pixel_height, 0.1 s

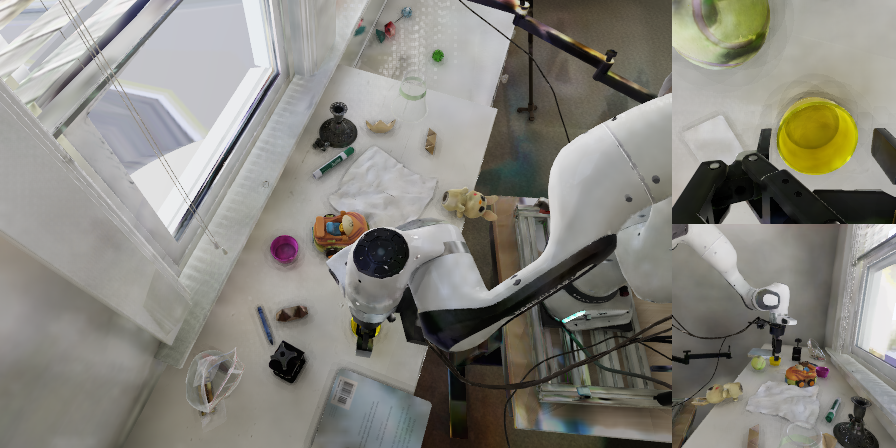R 56 876 227, 0 100 -2, -15 -2 -99, 74. Camera 915, 0 89 45, 100 0 0

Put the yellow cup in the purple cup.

R365325034501499500459
